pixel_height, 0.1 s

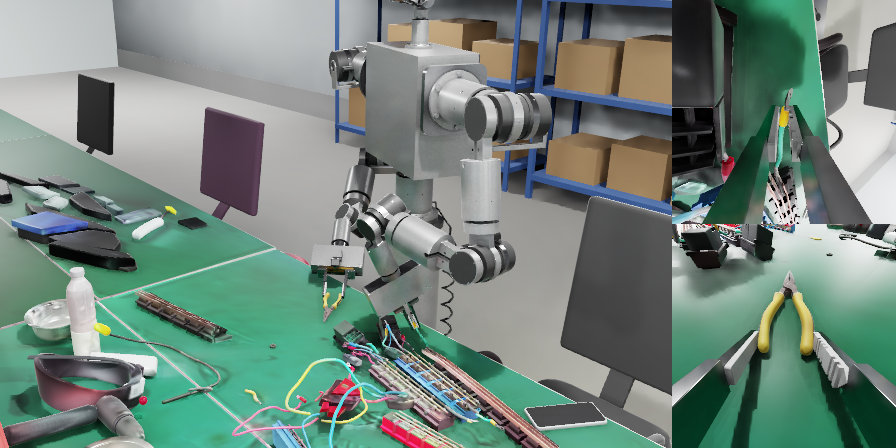R -6 885 1870, -11 50 -86, -99 0 12, 46. L 190 851 1623, 40 91 13, 86 -42 28, 8. Camera 899, 0 34 94, 100 0 0

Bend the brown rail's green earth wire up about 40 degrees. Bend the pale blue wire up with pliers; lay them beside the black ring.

R334290023500500501455 L414322054507500503492
